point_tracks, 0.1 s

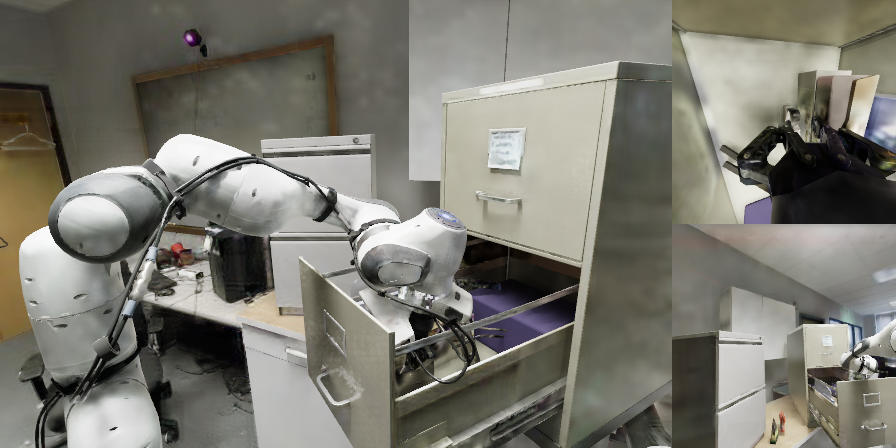R 140 285 725, -10 86 50, -38 -50 78, 42. Camera 681, -5 -97 -25
0: (415.0, 317.8, 0.665)
1: (410.6, 371.2, 0.700)
2: (395.0, 347.5, 0.749)

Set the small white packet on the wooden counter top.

0: (419.0, 320.3, 0.667)
1: (420.7, 381.6, 0.688)
2: (394.7, 342.1, 0.768)
